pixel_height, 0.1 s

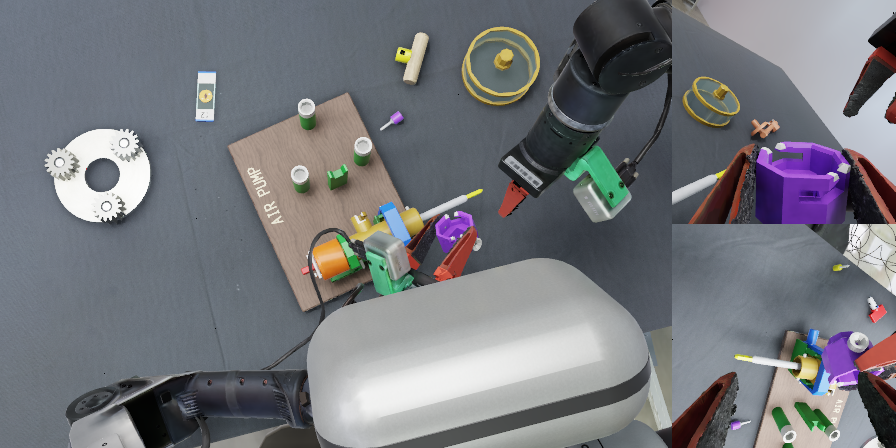R 204 790 181, -14 92 -35, -71 -34 -62, 61. L 135 839 140, 56 4 83, 63 -67 -40, 43. Camera 1037, 0 98 17, 100 0 0

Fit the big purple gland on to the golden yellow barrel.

R522187247500500500501 L454239202486489476457
